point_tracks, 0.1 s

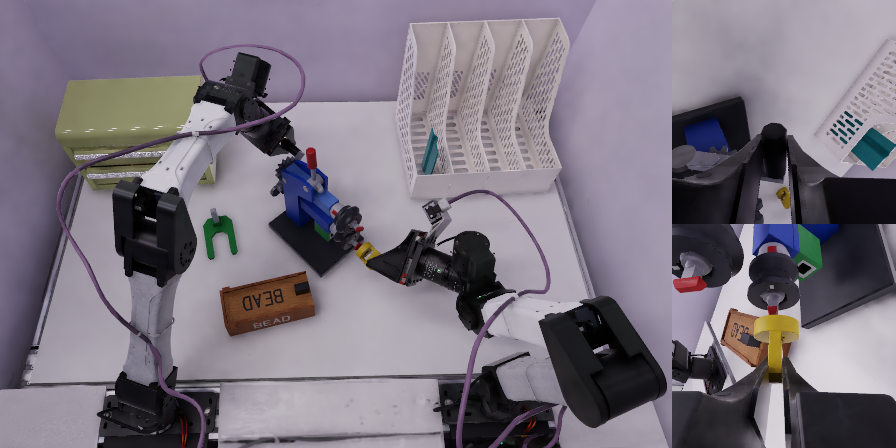R 74 71 937, -83 -34 44, 45 4 89, 9. L -104 -167 1021, 21 3 98, 63 -76 -11, 19. Camera 952, 2 -51 -86
0: (432.5, 286.3, 0.884)
1: (371.9, 261.5, 0.924)
2: (377.7, 261.0, 0.950)
10: (265.9, 131.5, 0.903)
11: (291.6, 136.4, 1.019)
12: (280.1, 150.9, 1.023)

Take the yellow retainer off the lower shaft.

0: (432.5, 286.1, 0.884)
1: (372.3, 261.5, 0.926)
2: (376.3, 261.0, 0.944)
10: (266.0, 131.5, 0.903)
11: (288.8, 139.9, 1.020)
12: (282.9, 147.4, 1.022)
